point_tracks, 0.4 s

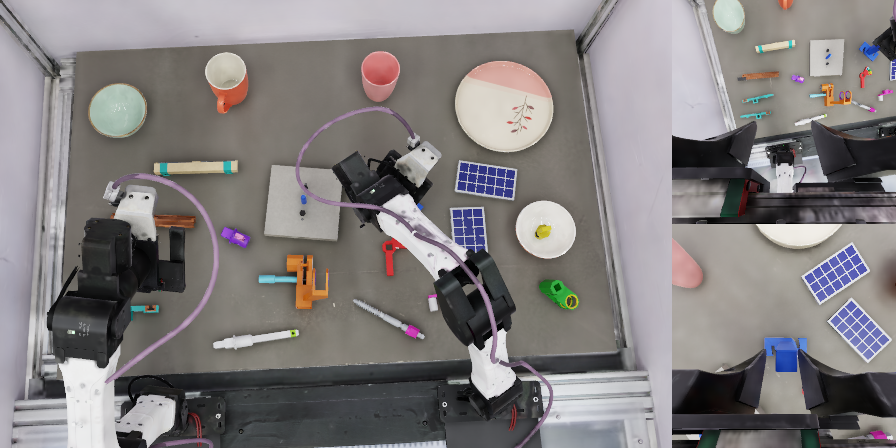R 132 -71 1436, 49 -34 80, 73 67 -16, 48. L -287 51 1117, 7 -40 91, 99 10 -3, 86. Camera 1441, 0 -26 -97
0: (375.3, 207.7, 1.340)
1: (389.4, 177.1, 1.441)
2: (414.7, 199.5, 1.430)
10: (125.1, 295.3, 1.008)
11: (185.0, 260.5, 1.115)
12: (117.6, 253.6, 1.119)

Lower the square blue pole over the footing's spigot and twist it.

0: (376.8, 209.2, 1.348)
1: (390.0, 179.8, 1.451)
2: (415.5, 201.7, 1.440)
10: (125.0, 295.3, 1.008)
11: (185.0, 260.5, 1.115)
12: (117.6, 253.6, 1.119)
